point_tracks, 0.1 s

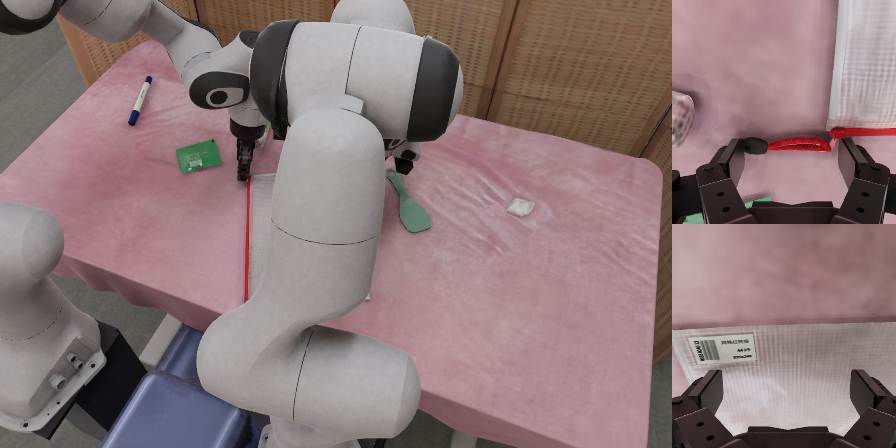R 15 -75 1202, -42 57 71, 6 79 -61, 85. L -212 -135 1261, -21 61 77, 7 79 -61, 63. Camera 943, 0 -60 -80
0: (368.5, 152.6, 1.117)
1: (341.5, 171.4, 1.234)
2: (344.5, 208.0, 1.170)
10: (247.7, 125.4, 1.169)
11: (242.3, 178.0, 1.236)
12: (243.5, 151.6, 1.286)

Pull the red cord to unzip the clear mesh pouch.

0: (368.0, 152.4, 1.118)
1: (340.7, 171.0, 1.235)
2: (343.7, 207.6, 1.171)
10: (248.2, 124.6, 1.171)
11: (243.0, 175.3, 1.241)
12: (244.0, 152.7, 1.284)
